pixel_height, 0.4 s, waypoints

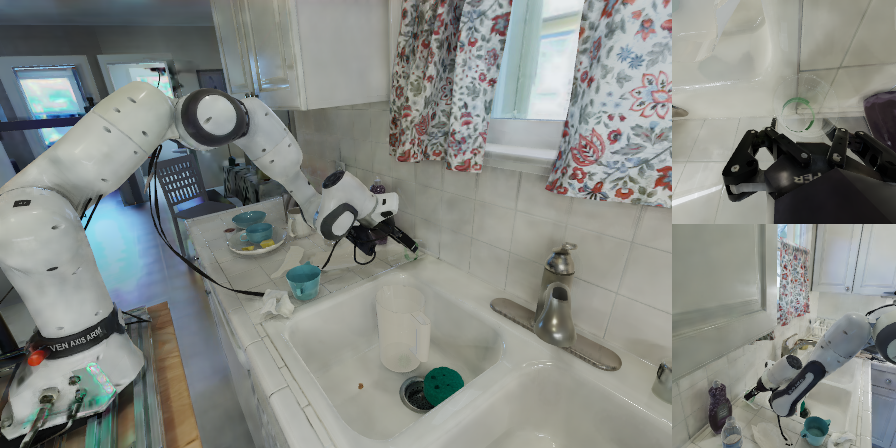R 185 474 919, 62 73 27, -40 0 92, 81. Camera 532, -3 39 92, 100 8 0

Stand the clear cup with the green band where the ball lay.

R406247054500500500501
